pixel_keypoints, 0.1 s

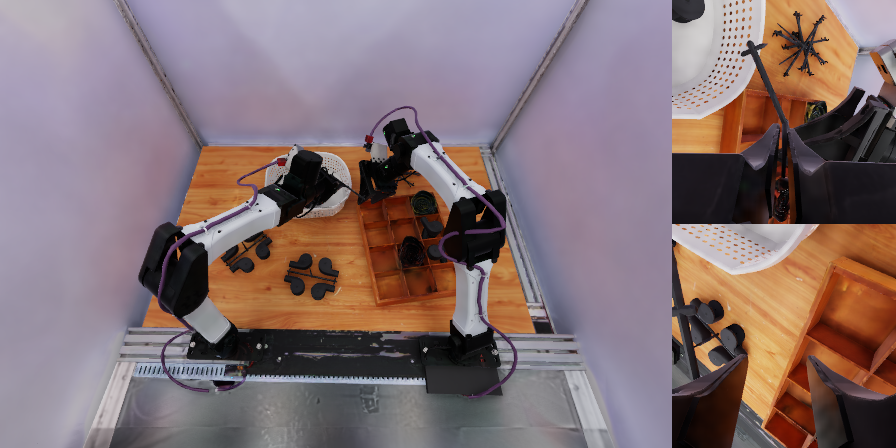R 91 -75 870, -56 33 76, 78 -8 62, 49. L 5 -114 830, 37 -41 84, 61 -57 -55, 3. Camera 853, -2 -51 -86

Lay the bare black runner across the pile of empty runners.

R555435471515461466534460477 L486464510504442514501447508
